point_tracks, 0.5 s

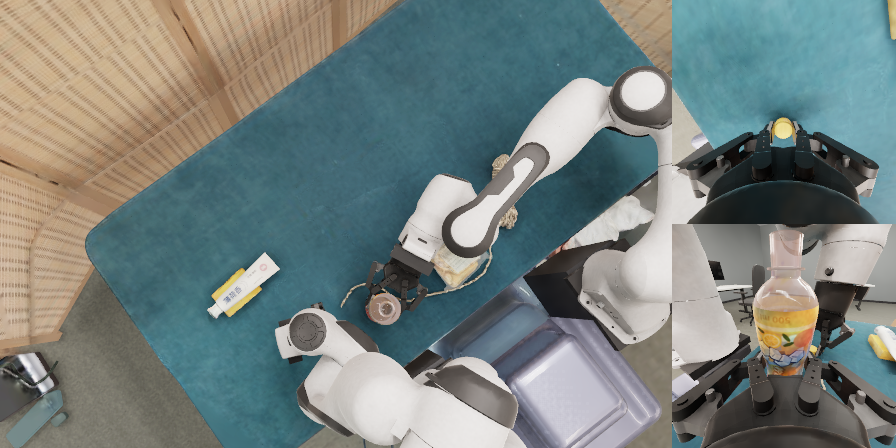R 103 188 1337, -45 87 20, -88 -47 7, 52. L -18 251 1392, 10 18 98, -28 -94 20, 28. Camera 1444, 0 -12 -99
0: (408.1, 262.6, 1.313)
1: (396.7, 316.8, 1.334)
2: (368.1, 301.3, 1.339)
10: (321.8, 332.3, 1.275)
11: (325.2, 322.5, 1.397)
12: (330.9, 342.7, 1.388)

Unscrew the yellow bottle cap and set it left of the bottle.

0: (408.1, 262.6, 1.313)
1: (403.3, 320.3, 1.333)
2: (361.6, 297.6, 1.340)
10: (321.7, 332.3, 1.275)
11: (323.5, 316.7, 1.400)
12: (332.4, 348.3, 1.386)
